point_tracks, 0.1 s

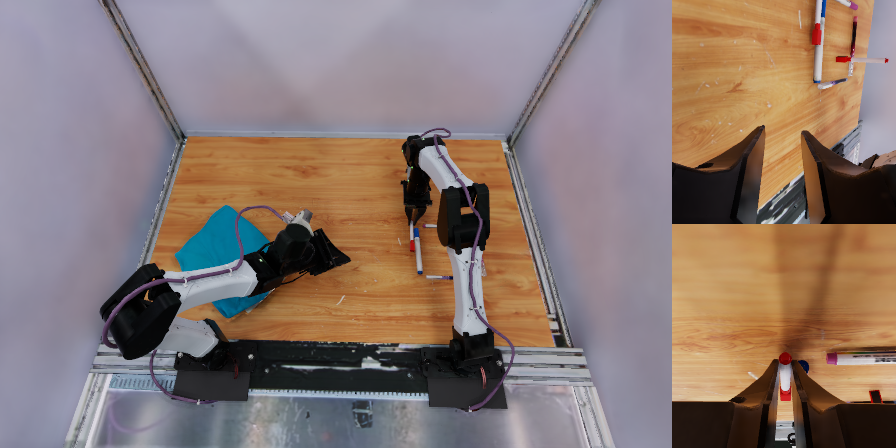R 227 -12 1106, 0 61 79, 100 7 -5, 8. L 13 91 950, 67 -18 72, 62 -39 -68, 30. Camera 970, -1 -51 -86
0: (419.0, 192.6, 1.012)
1: (407.1, 219.6, 1.107)
2: (416.7, 220.2, 1.106)
10: (306.9, 272.1, 0.864)
11: (347.3, 256.2, 0.933)
12: (335.2, 262.6, 0.967)

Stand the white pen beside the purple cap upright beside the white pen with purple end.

0: (419.0, 193.6, 1.014)
1: (408.7, 221.4, 1.108)
2: (415.5, 221.8, 1.107)
10: (306.9, 272.1, 0.864)
11: (347.4, 256.2, 0.933)
12: (335.0, 262.7, 0.968)
